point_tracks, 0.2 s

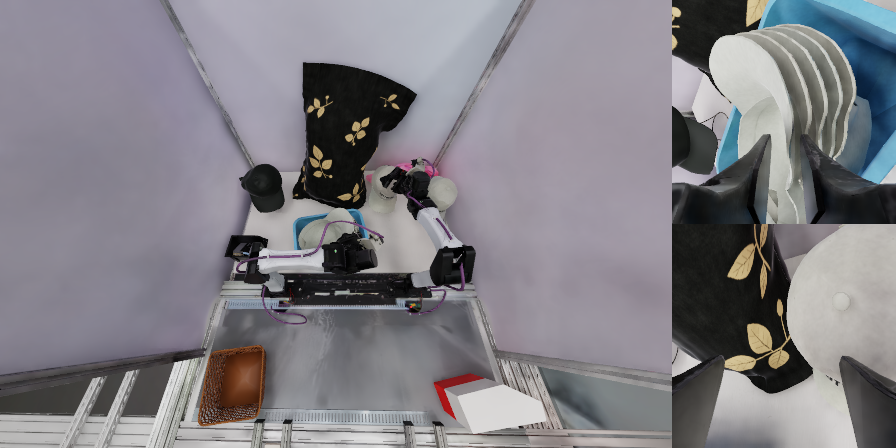R 254 -204 888, -26 -68 69, 86 15 48, 83. L 46 52 765, 22 -52 82, 51 78 36, 21. Camera 955, -3 -49 -87
0: (402.5, 195.3, 0.806)
1: (381.5, 177.8, 0.863)
2: (397.4, 183.5, 0.913)
10: (341.3, 256.5, 0.666)
11: (349.6, 240.7, 0.772)
12: (344.7, 233.1, 0.758)

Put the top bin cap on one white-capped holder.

0: (402.5, 195.3, 0.806)
1: (381.6, 177.7, 0.863)
2: (397.4, 183.5, 0.913)
10: (341.3, 255.0, 0.672)
11: (348.9, 239.5, 0.779)
12: (344.1, 232.2, 0.765)
